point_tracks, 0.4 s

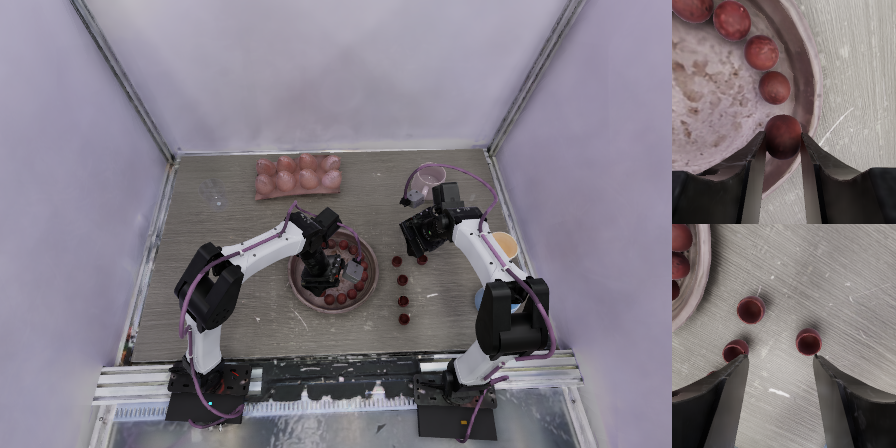R 227 61 998, -32 16 94, 83 -44 35, 55. L -40 174 975, 37 71 60, -25 70 -67, 29. Camera 1002, 0 -50 -86
0: (443.1, 241.3, 0.886)
1: (407.2, 252.3, 0.985)
2: (427.3, 239.9, 1.011)
10: (302.6, 259.3, 0.903)
11: (318.6, 295.5, 0.959)
12: (323.7, 280.9, 0.992)

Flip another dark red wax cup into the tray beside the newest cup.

0: (442.8, 239.2, 0.909)
1: (413.6, 255.8, 1.012)
2: (434.9, 244.6, 1.033)
10: (304.4, 265.1, 0.892)
11: (315.8, 296.4, 0.968)
12: (322.3, 282.9, 0.990)
